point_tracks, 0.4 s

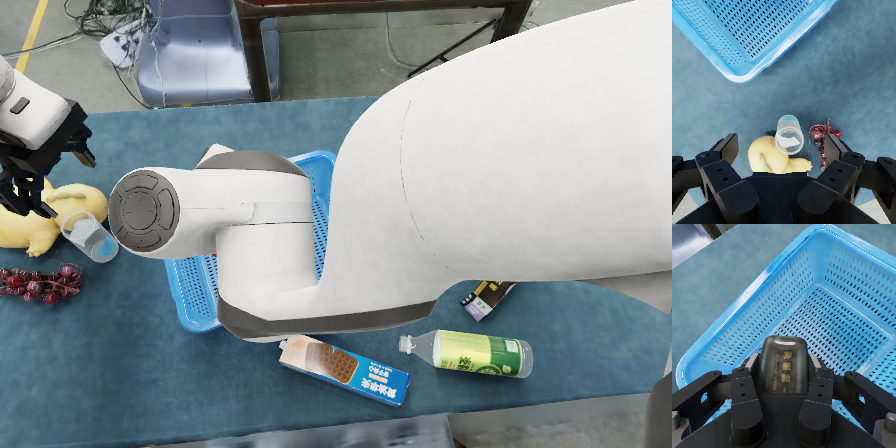R -150 -3 687, 4 2 100, 89 45 -4, 46. L -387 -54 624, -1 47 88, -34 83 -44, 85. Camera 766, 1 -47 -88
0: (218.8, 219.6, 0.567)
1: (223.6, 212.7, 0.688)
2: (260.3, 231.5, 0.686)
10: (15.5, 132.3, 0.518)
11: (46.3, 216.5, 0.601)
12: (90.9, 159.2, 0.648)

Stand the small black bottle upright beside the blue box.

0: (225.6, 224.5, 0.559)
1: (241.9, 222.5, 0.680)
2: (256.7, 229.8, 0.678)
10: (15.4, 132.3, 0.518)
11: (46.2, 216.4, 0.601)
12: (90.8, 159.1, 0.648)
